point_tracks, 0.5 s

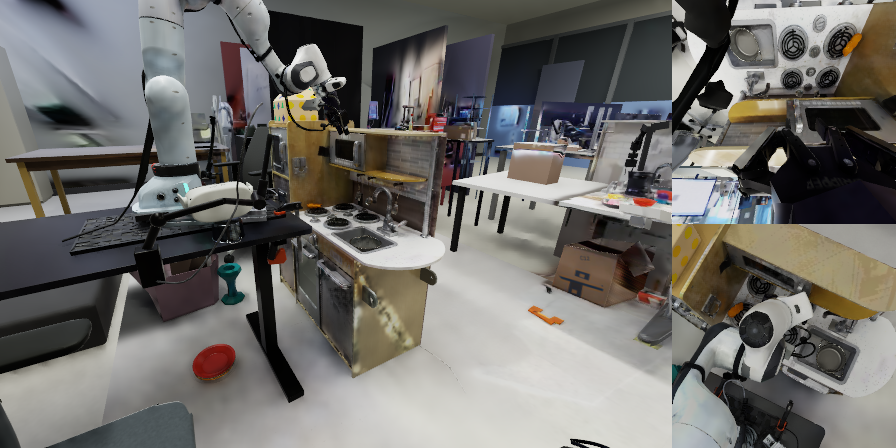R 32 -389 1251, 41 75 51, -49 -29 82, 45. Camera 480, 0 -94 -34
0: (331.7, 105.2, 1.190)
1: (347.5, 132.7, 1.225)
2: (339.6, 132.1, 1.278)

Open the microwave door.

0: (343.2, 119.6, 1.237)
1: (358.8, 145.2, 1.274)
2: (350.9, 144.0, 1.327)
